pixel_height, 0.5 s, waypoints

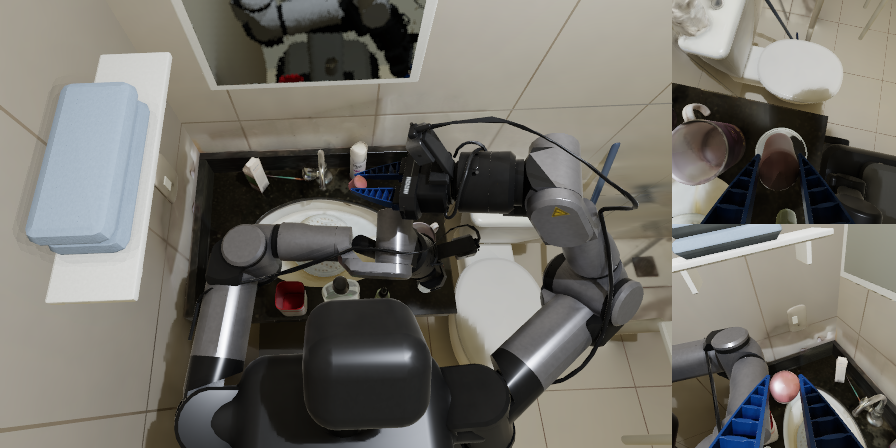R 30 598 305, -92 35 18, 24 14 96, 25. L 221 942 259, 49 86 11, 25 -2 -97, 33. Camera 1106, -2 93 37, 100 2 0

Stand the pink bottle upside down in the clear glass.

R361184508500500500475 L431275107502504502467
